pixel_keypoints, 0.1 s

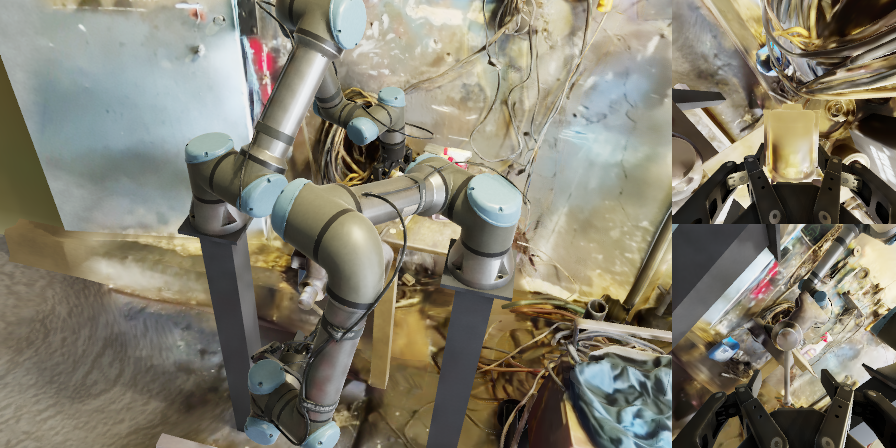R -58 253 1553, 32 -62 72, 62 -43 -65, 88. L 177 -129 1946, 7 71 70, 76 -49 42, 74. Camera 1243, 0 -76 -66

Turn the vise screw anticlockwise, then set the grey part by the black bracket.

R459708500 L556400507562438503550451511
